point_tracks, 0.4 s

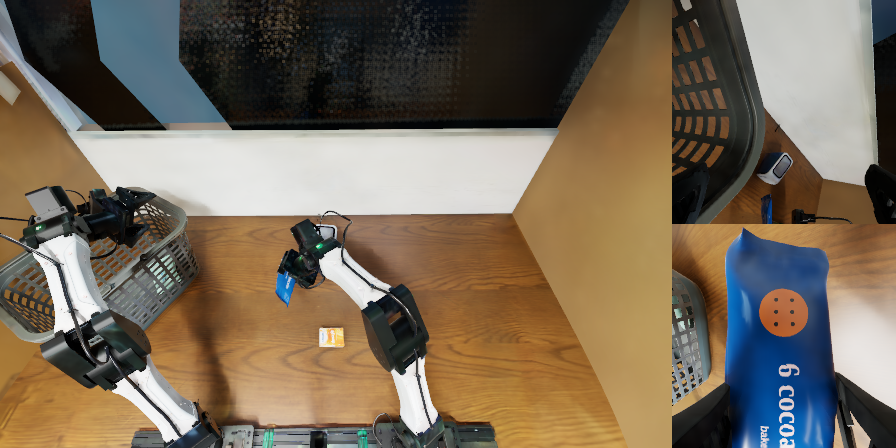R -145 154 869, -58 39 72, 78 52 34, 57. L -490 -32 754, 37 -32 87, 43 -77 -47, 96. Camera 916, 0 -64 -77
0: (307.9, 263.7, 0.783)
1: (276.6, 269.5, 0.856)
2: (298.0, 281.4, 0.882)
10: (96.7, 227.3, 0.649)
11: (149.8, 193.4, 0.727)
12: (144.1, 229.0, 0.781)

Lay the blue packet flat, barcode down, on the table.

0: (294.2, 281.6, 0.801)
1: (283.2, 288.3, 0.908)
2: (306.7, 290.0, 0.914)
10: (98.3, 242.5, 0.731)
11: (151.0, 226.5, 0.843)
12: (124.8, 253.6, 0.856)
